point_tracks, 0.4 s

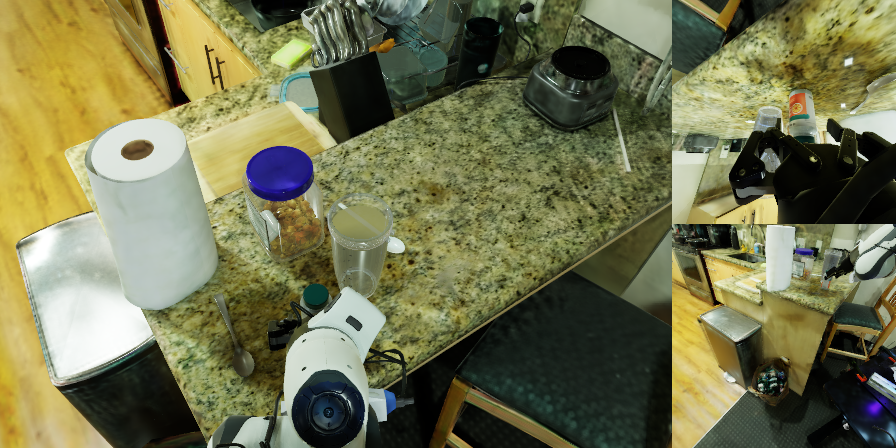R -27 145 857, -6 -10 99, -99 9 -6, 79. Camera 824, -1 -64 -77
0: (321.4, 342.0, 0.738)
1: (350.3, 314.8, 0.860)
2: (286.2, 321.1, 0.854)

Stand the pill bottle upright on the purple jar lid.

0: (319.6, 331.7, 0.769)
1: (347.9, 307.0, 0.891)
2: (286.0, 312.1, 0.885)
